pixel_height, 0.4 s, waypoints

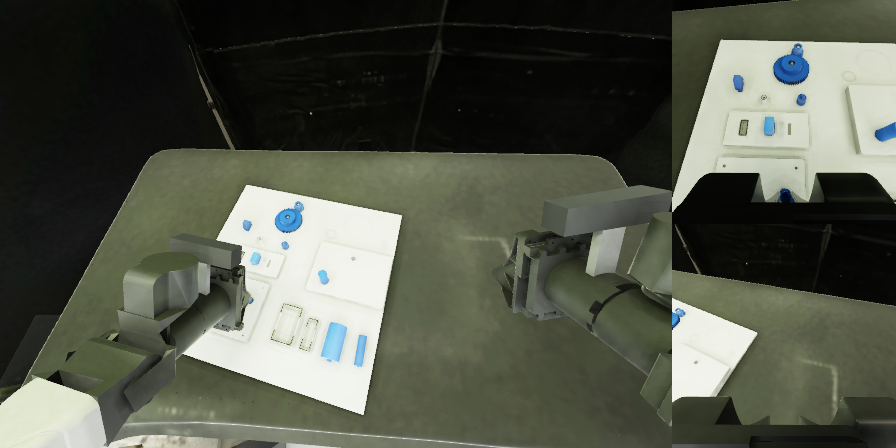R 222 384 141, -11 62 78, 99 -1 15, 30. L -195 497 145, 17 72 67, 97 -1 -25, 9. Camera 543, -5 86 52, 100 5 0

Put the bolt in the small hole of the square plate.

R510274159500500500499 L245299041501500500491
